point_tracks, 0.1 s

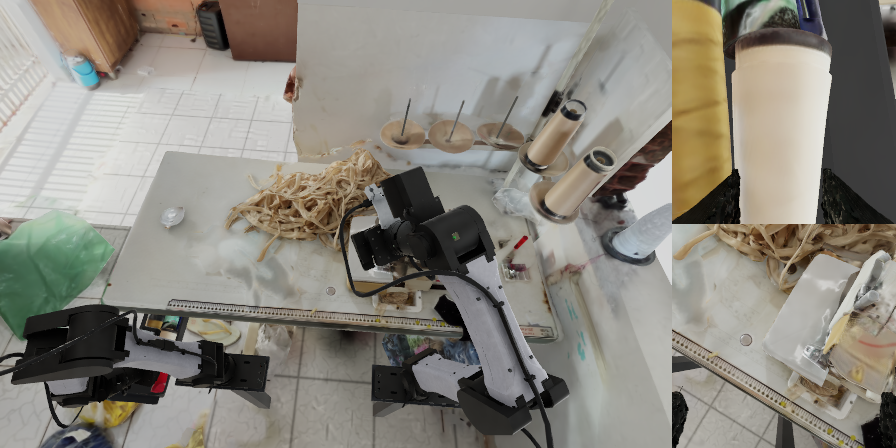R 86 30 701, -24 7 97, 90 -36 25, 94. L -462 344 938, 15 3 99, 98 15 -15, 40. Camera 926, 3 -52 -85
0: (407.0, 237.8, 0.585)
1: (354.2, 250.7, 0.687)
2: (405.3, 229.1, 0.715)
10: (123.9, 374.4, 0.819)
11: (168.1, 359.2, 0.933)
12: (147.3, 354.5, 0.943)

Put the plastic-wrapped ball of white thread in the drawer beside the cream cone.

0: (407.1, 237.9, 0.584)
1: (354.2, 250.8, 0.686)
2: (405.4, 229.1, 0.715)
10: (121.3, 375.0, 0.809)
11: (168.1, 359.8, 0.921)
12: (144.3, 354.4, 0.932)
